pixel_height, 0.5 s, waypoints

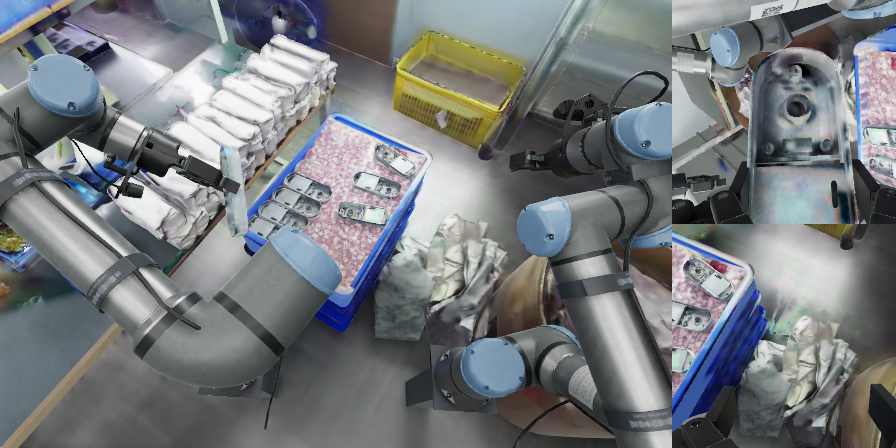R 437 622 489, 3 88 48, 100 1 -7, 87. L -196 587 407, 80 59 -12, -46 74 49, 66. Camera 1046, 1 87 49, 100 -1 0

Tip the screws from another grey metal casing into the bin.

L234193429489510508470
